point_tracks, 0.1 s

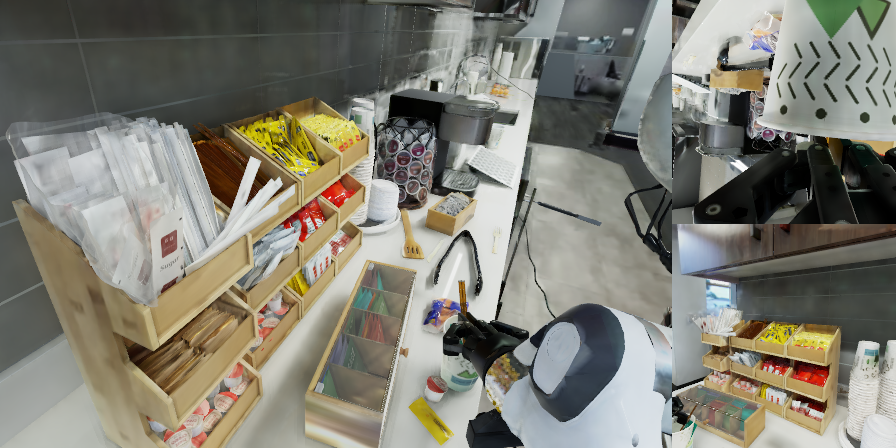R 220 163 637, -4 -18 98, -100 6 -3, 11. Camera 559, 5 -88 -48
0: (499.5, 358.5, 0.519)
1: (475.5, 320.2, 0.637)
2: (457.6, 321.4, 0.636)

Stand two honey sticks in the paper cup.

0: (499.8, 357.8, 0.521)
1: (473.9, 318.0, 0.638)
2: (461.9, 318.9, 0.638)
